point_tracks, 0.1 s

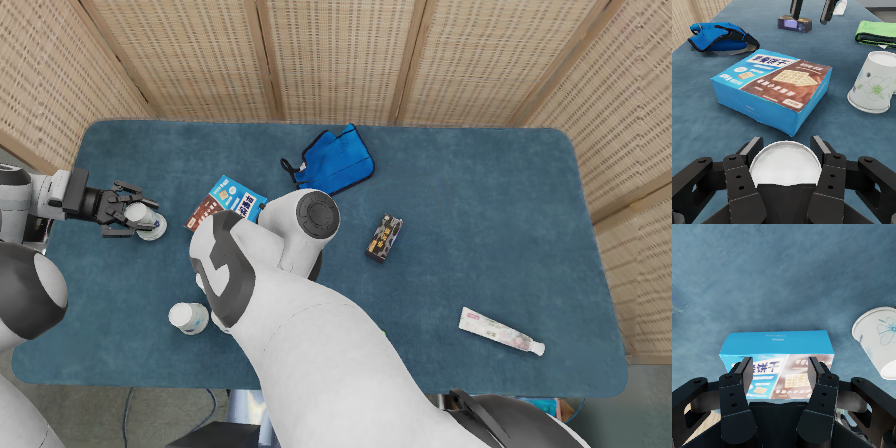R -168 9 802, -44 7 90, -52 80 -31, 50. L -438 -20 857, 85 19 48, 0 93 -36, 45. Camera 873, 2 -36 -93
0: (275.9, 224.6, 0.694)
1: (269.3, 215.6, 0.813)
2: (250.8, 241.0, 0.791)
10: (90.2, 204.5, 0.799)
11: (147.6, 228.4, 0.845)
12: (152.8, 203.0, 0.869)

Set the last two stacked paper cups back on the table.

0: (275.7, 224.4, 0.695)
1: (268.9, 215.6, 0.814)
2: (250.4, 241.0, 0.791)
10: (89.8, 204.7, 0.797)
11: (146.5, 232.9, 0.840)
12: (153.4, 199.2, 0.871)
